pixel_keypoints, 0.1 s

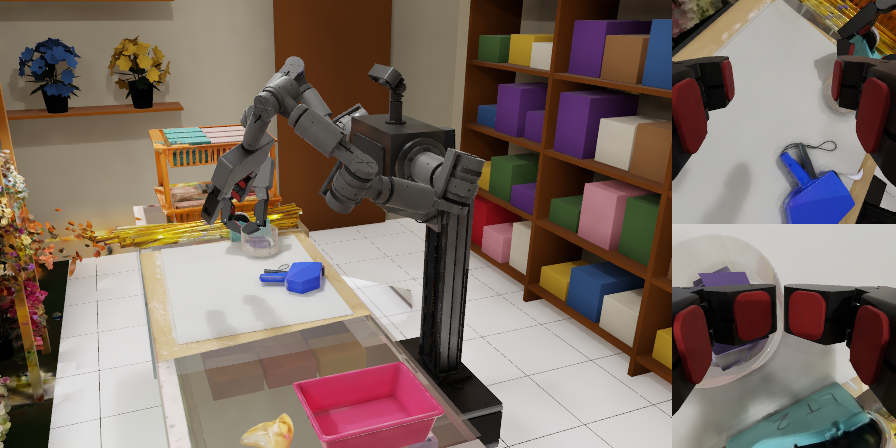R -330 42 2120, -9 98 -17, -98 -6 17, 2. L -332 -52 1805, -37 52 77, 61 -49 62, 106. Base. Head 0 50. Camera 832, 0 -94 -34

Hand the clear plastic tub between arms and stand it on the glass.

R410466499408516499404517498 L398439500 B500500500 E500500
